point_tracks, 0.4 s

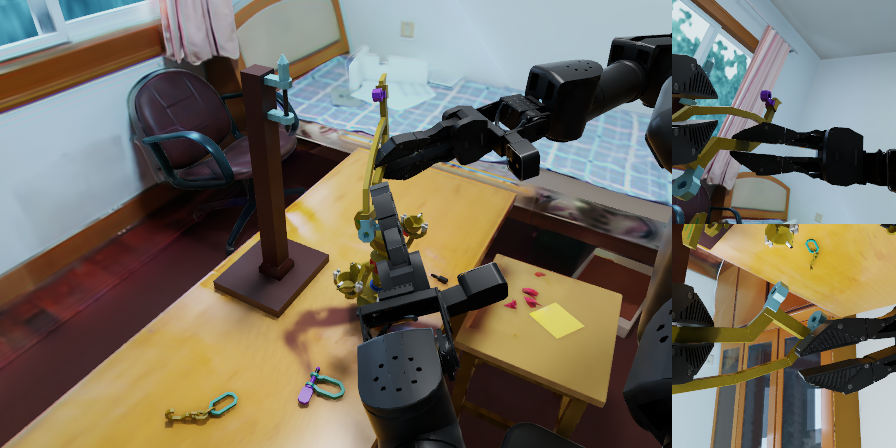R 75 -97 800, -94 35 -4, -24 -72 -65, 15. L 66 -39 696, -15 -79 59, 29 54 79, 21. Camera 760, 0 -79 -61
0: (450.3, 139.9, 0.805)
1: (383.9, 173.3, 0.811)
2: (380.2, 156.1, 0.788)
10: (402.1, 268.2, 0.624)
11: (385.6, 205.0, 0.712)
12: (379.5, 188.3, 0.680)

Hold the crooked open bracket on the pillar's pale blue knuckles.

0: (449.1, 133.7, 0.802)
1: (381.8, 163.1, 0.800)
2: (380.5, 153.9, 0.785)
10: (405.9, 260.3, 0.599)
11: (389.0, 203.9, 0.697)
12: (376.3, 181.3, 0.660)
